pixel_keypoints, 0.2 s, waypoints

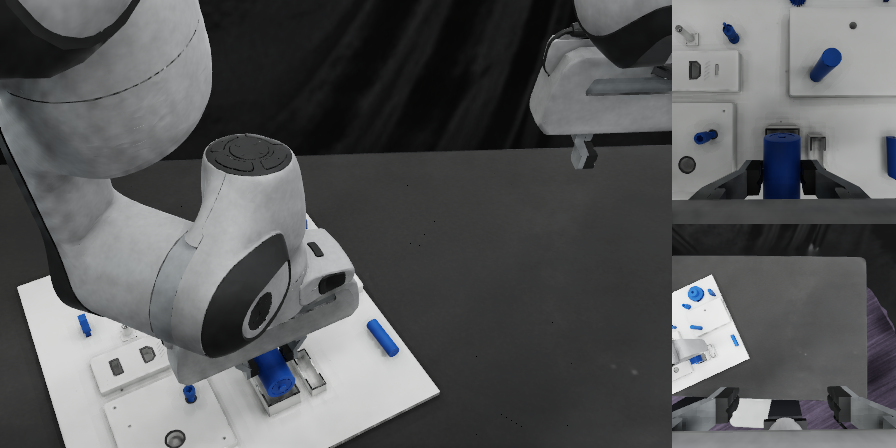R 258 -61 621, -2 69 72, 100 -4 6, 78. L -72 144 778, -1 71 70, 88 -33 35, 31. Camera 706, 0 -71 -70

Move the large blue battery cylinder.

R848210500740397500853392500 L427587499453684498414709500
